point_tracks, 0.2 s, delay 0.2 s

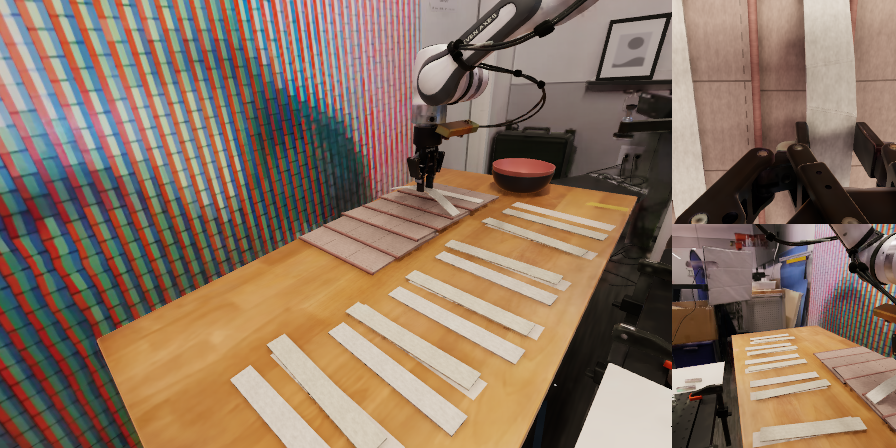R 249 -106 917, 5 93 37, -77 27 -58, 33. Camera 396, -9 -90 -43
0: (427.4, 142.5, 0.872)
1: (430.6, 184.3, 0.932)
2: (419.1, 188.1, 0.901)

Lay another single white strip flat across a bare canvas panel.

0: (426.2, 154.9, 0.897)
1: (426.2, 195.6, 0.950)
2: (421.9, 197.4, 0.939)
